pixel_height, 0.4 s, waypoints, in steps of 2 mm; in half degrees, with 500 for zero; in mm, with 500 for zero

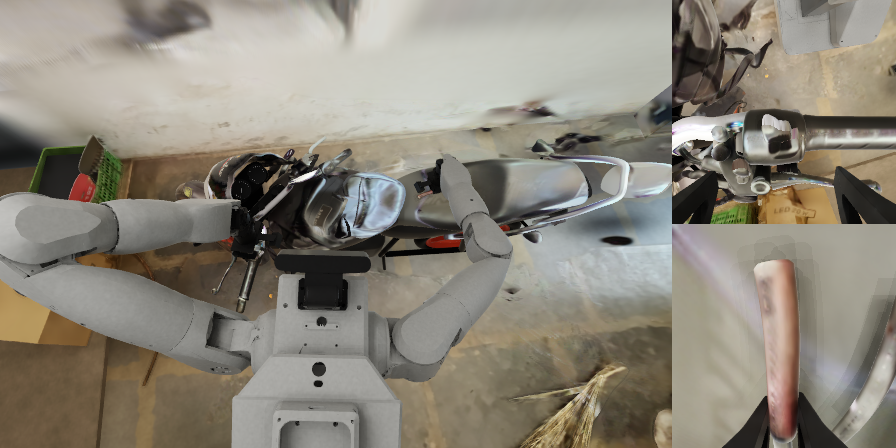R 454 1394 659, 4 100 -5, -31 6 95, 16. L -245 1062 303, 5 99 -10, -17 -9 -98, 69. Camera 2316, 1 94 34, 100 -1 0

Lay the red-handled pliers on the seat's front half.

R433193454499499499484 L254247627500501500501
